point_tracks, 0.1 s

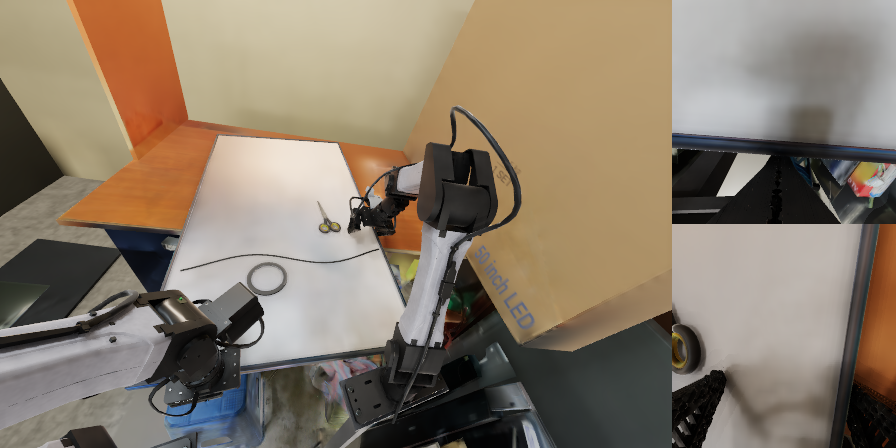R 86 24 806, -44 48 76, 89 14 43, 94. L -218 292 451, -16 71 69, 96 -6 29, 0. Camera 566, 16 -73 -66
0: (384.6, 212.2, 0.716)
1: (347.3, 229.2, 0.782)
2: (377.3, 233.7, 0.831)
10: (200.7, 364.8, 0.368)
11: (220.9, 384.6, 0.454)
12: (208.8, 387.4, 0.448)

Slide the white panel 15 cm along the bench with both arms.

0: (373.6, 211.0, 0.695)
1: (335.0, 227.1, 0.759)
2: (365.8, 232.9, 0.811)
10: (177.8, 352.1, 0.370)
11: (208.2, 370.9, 0.460)
12: (196.5, 372.4, 0.456)
